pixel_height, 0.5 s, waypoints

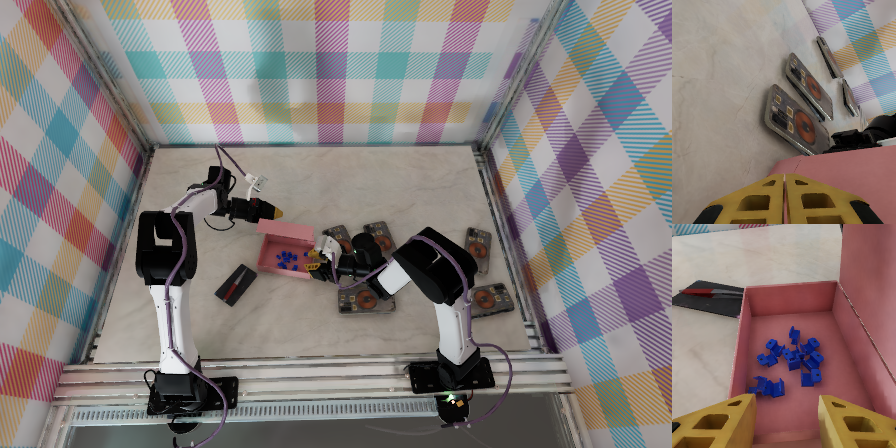R -49 914 432, -92 31 24, 26 1 97, 29. L -140 873 557, 94 34 7, 32 -79 -52, 0. Camera 965, 2 86 52, 100 -2 0

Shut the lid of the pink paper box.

R316259070499500499499 L272232111521504518500
